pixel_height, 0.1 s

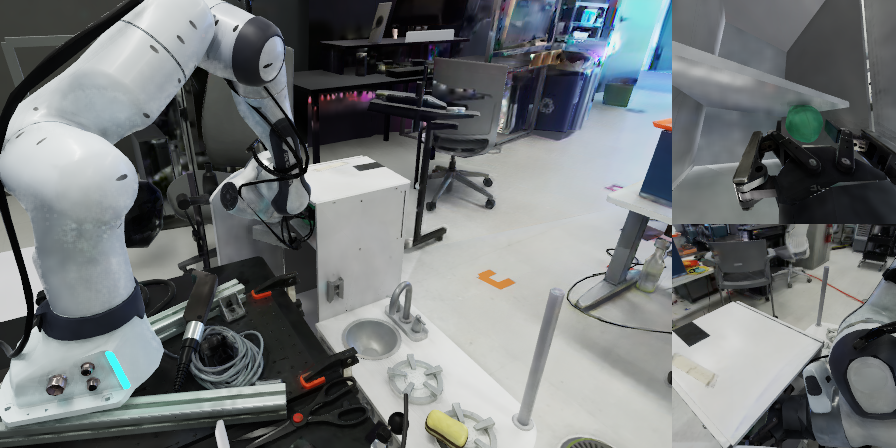R -79 583 1158, 51 49 70, -84 9 54, 78. Camera 836, 0 47 88, 100 0 0

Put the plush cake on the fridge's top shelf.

R310215253500500500501
